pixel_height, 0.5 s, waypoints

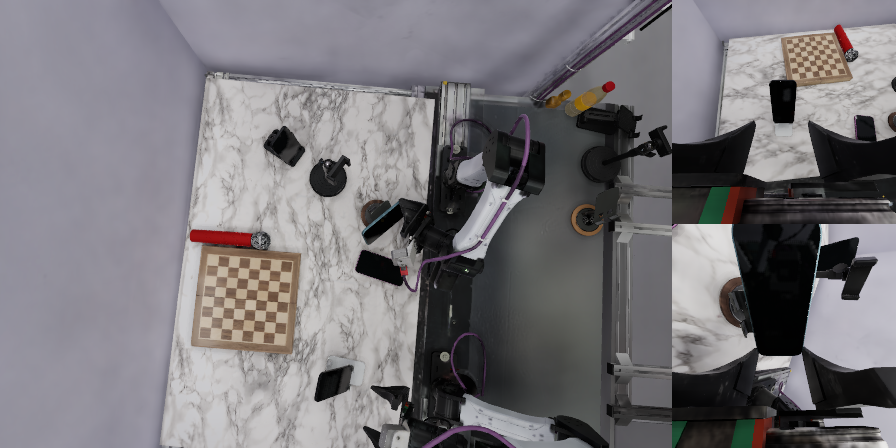R 185 943 115, -73 52 45, -33 -83 44, 71. L 79 813 -349, -91 38 17, 19 1 98, 87. Camera 1054, 0 100 8, 100 0 0

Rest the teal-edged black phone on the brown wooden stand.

R403208099508498502459 L372411241500500500499
